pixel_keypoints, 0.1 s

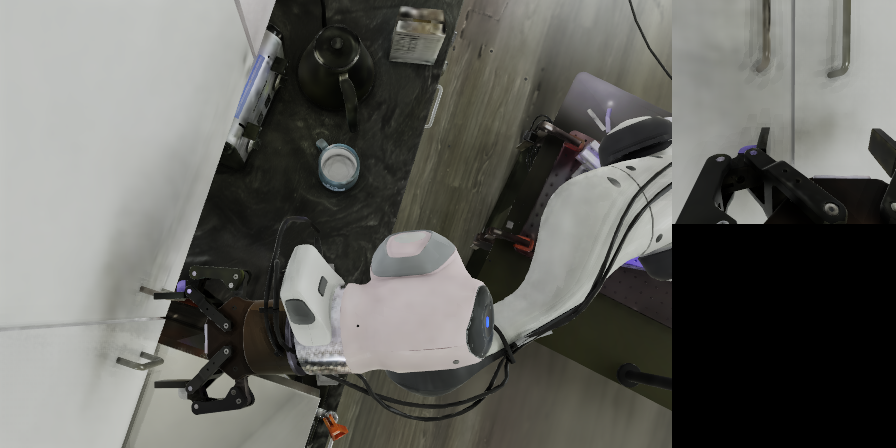R -189 123 758, -95 7 30, 4 99 -12, 87. Camera 1462, 1 -12 -99

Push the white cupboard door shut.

R462667504358590505358748504
